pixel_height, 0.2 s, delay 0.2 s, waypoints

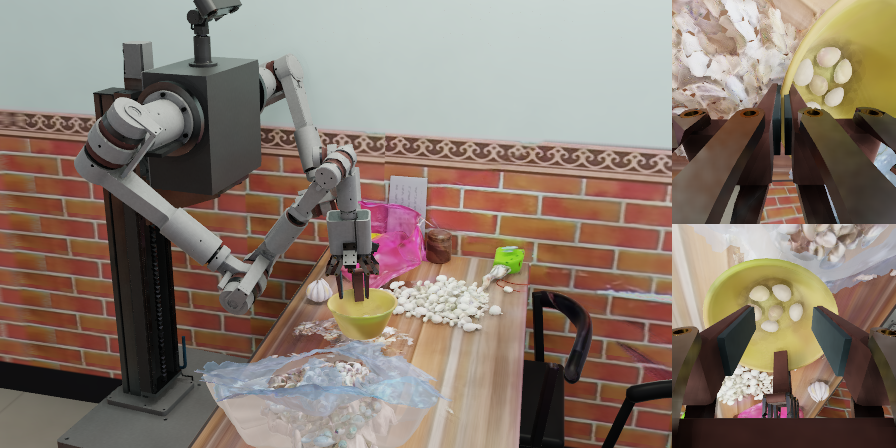R 38 712 1532, 7 98 20, -100 6 7, 47. L 51 766 1633, 6 93 -36, 17 -37 -91, 2. Camera 904, 0 34 94, 100 0 0

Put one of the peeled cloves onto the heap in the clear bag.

R355291192501502501499 L357295139500499500498
